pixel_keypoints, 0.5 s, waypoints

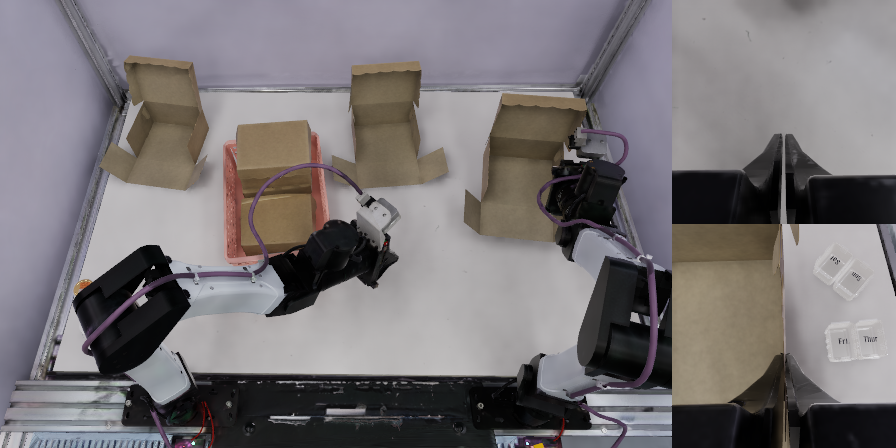R 437 -71 1011, 17 -53 83, 99 11 -13, 2. L 102 57 937, 76 -27 59, 62 56 -55, 2. Camera 956, -2 -50 -87

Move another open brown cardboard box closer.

R703528504677482508685482511 L506579500561553498550541502
